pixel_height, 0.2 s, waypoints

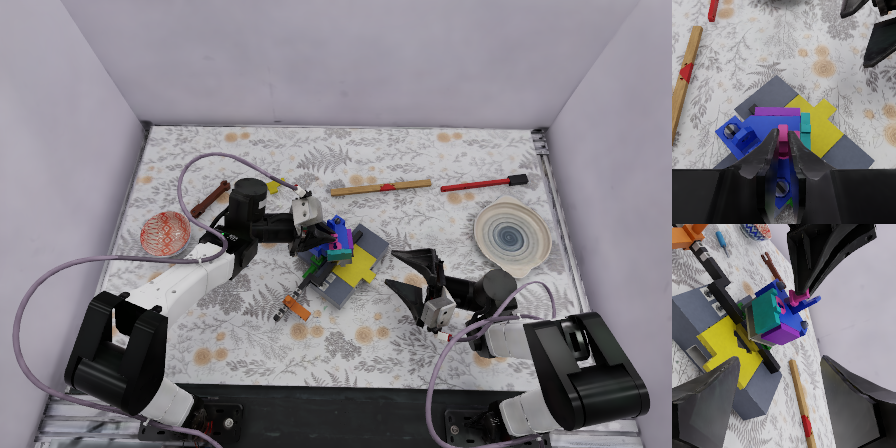R 113 758 284, -98 -1 21, 13 -81 58, 65. L -15 745 356, 95 28 14, 14 3 -99, 7. Camera 909, 0 89 46, 100 0 0

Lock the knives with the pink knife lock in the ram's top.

R394271151499501500499 L333238162497503500493
